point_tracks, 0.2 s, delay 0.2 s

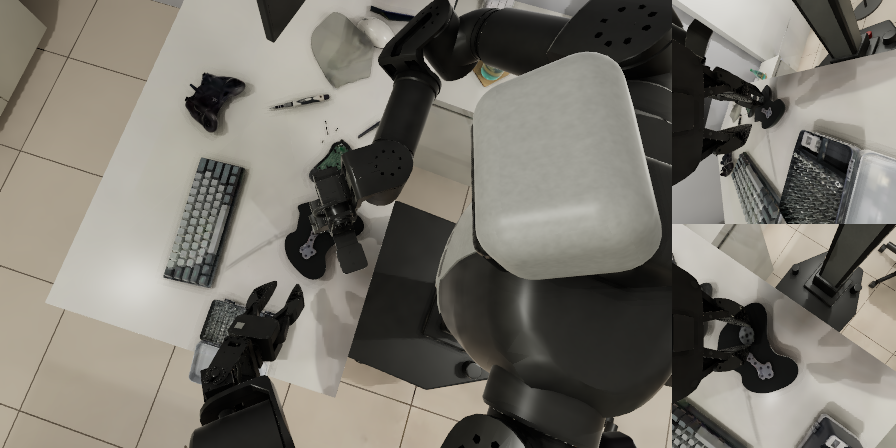R -7 4 915, -1 20 98, -95 31 -7, 36. L -101 125 800, 26 -50 83, -96 -8 26, 42. Camera 940, 0 -20 -98
0: (333.2, 213.6, 0.797)
1: (344.7, 221.9, 0.917)
2: (321.5, 229.5, 0.913)
10: (260.3, 329.9, 0.700)
11: (271.1, 284.9, 0.808)
12: (300.2, 288.6, 0.792)

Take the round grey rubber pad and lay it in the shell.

0: (333.3, 213.7, 0.797)
1: (347.4, 221.0, 0.917)
2: (318.8, 230.4, 0.912)
10: (260.4, 329.9, 0.700)
11: (271.1, 284.8, 0.808)
12: (300.3, 288.6, 0.791)
